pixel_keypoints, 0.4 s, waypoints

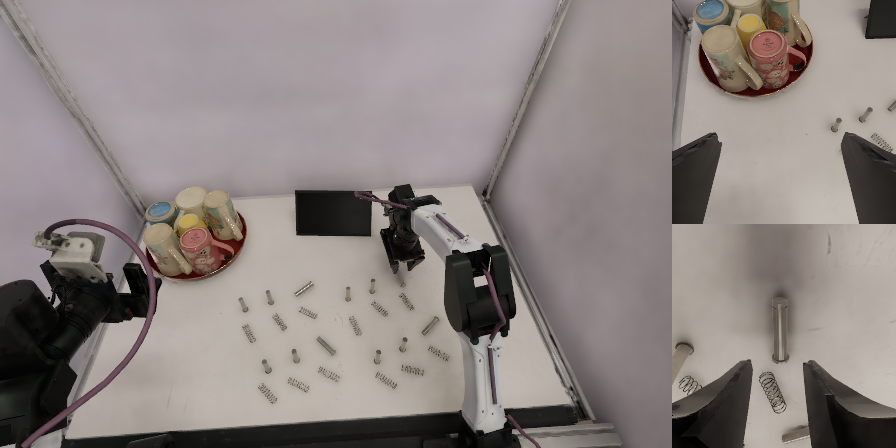R 177 114 959, -3 46 89, 98 -17 12, 39. L -358 96 615, 3 -53 85, 100 3 -2, 87. Camera 859, -3 -66 -75

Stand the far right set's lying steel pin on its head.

R572552538555580533572575532 L252664500325584500265581500
